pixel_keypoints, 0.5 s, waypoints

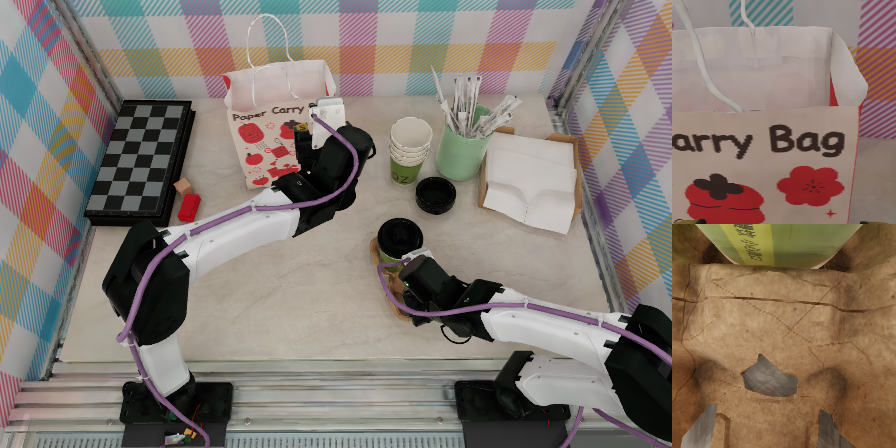R 163 146 965, -16 3 99, 93 -33 16, 12. L -29 -175 877, -17 -71 69, 99 -12 12, 45. Camera 949, -1 -51 -86

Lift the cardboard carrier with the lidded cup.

R601620517572611514584604514 L474425492479348476446354479
